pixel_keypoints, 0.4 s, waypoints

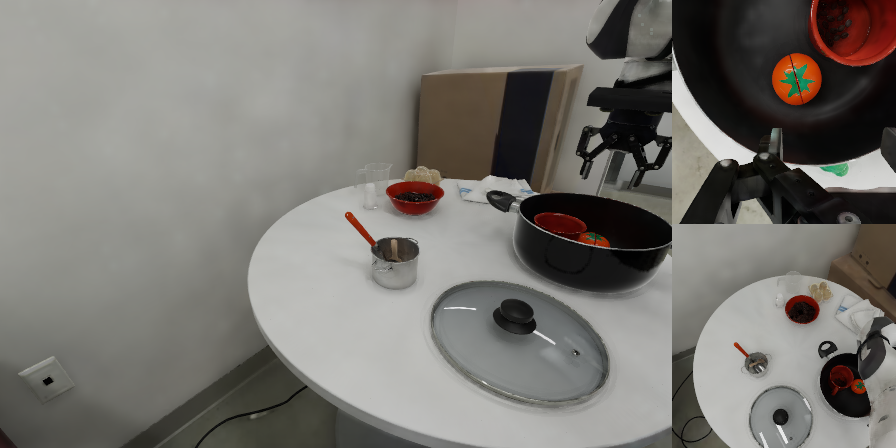R 546 -85 654, -5 90 43, -65 -35 68, 70. Camera 412, -6 -88 -46

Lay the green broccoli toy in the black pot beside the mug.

R764364670778447648725442603
